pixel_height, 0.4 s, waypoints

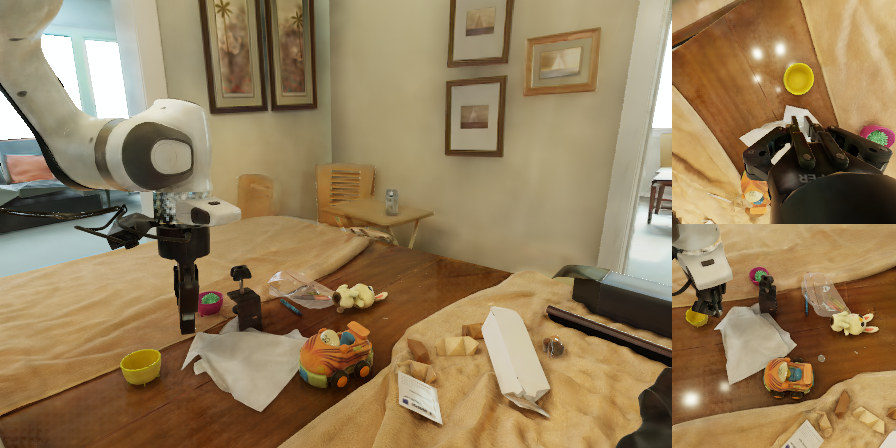R -246 337 617, -4 99 -10, -40 8 92, 18. Camera 417, 0 27 96, 100 1 0

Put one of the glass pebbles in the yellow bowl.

R151336070499502499482
